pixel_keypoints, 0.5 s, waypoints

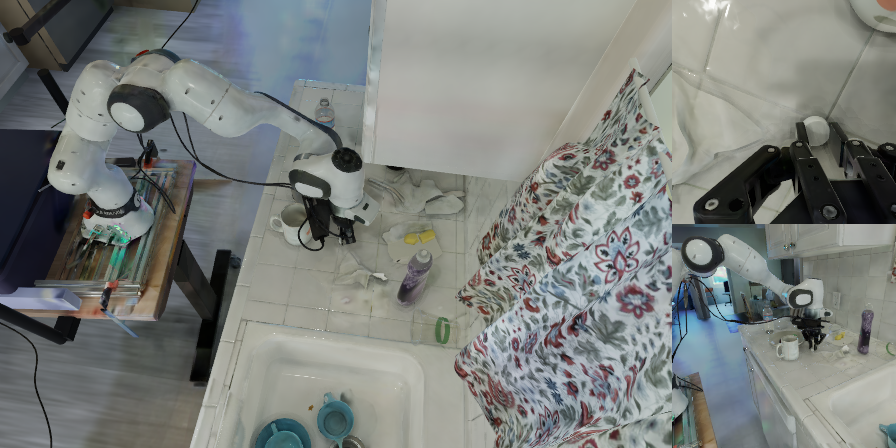R 23 40 1266, 0 54 84, -26 -81 52, 24. Camera 1308, 0 -53 -84

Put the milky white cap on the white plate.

R508470464509511472507503462
